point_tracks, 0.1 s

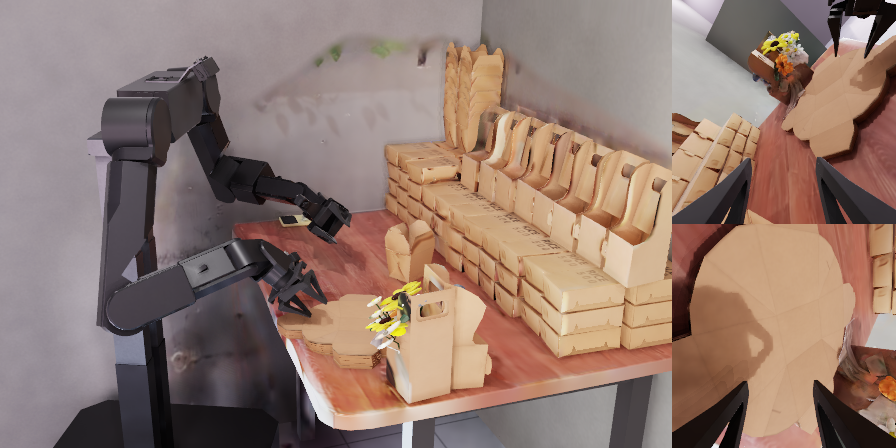R -46 182 1741, 72 64 25, 68 -59 -44, 50. L 10 21 1958, 36 39 -84, -61 79 11, 49. Camera 835, 0 -94 -34
0: (274.7, 272.0, 1.711)
1: (304.5, 314.7, 1.756)
2: (325.7, 297.3, 1.725)
10: (323.0, 213.9, 2.060)
11: (331.4, 243.3, 1.962)
12: (348.3, 221.5, 1.955)

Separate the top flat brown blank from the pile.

0: (274.4, 270.2, 1.712)
1: (304.8, 313.0, 1.754)
2: (324.8, 295.6, 1.729)
10: (324.8, 213.9, 2.062)
11: (332.7, 243.9, 1.966)
12: (348.1, 223.7, 1.956)
